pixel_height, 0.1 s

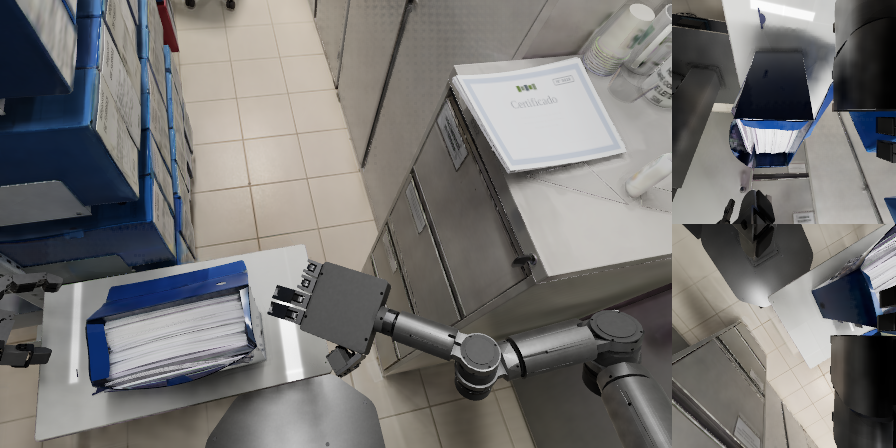R 81 818 177, 27 96 2, 39 -9 -92, 138, tips -102 -8 162, -193 -155 132, -172 -180 132, -51 -80 43, -35 -101 41. L -476 865 165, 89 45 -5, -32 70 64, 140, tips -106 19 158, -183 167 129, -161 190 129, -47 84 40, -29 104 40. Camera 1191, 9 89 45, 99 -11 0

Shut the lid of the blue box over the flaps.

R333332373500500500499i500500500m500500499r500500500l500500499 L053344291491485485499t501500500m501499500r500500501l500500500
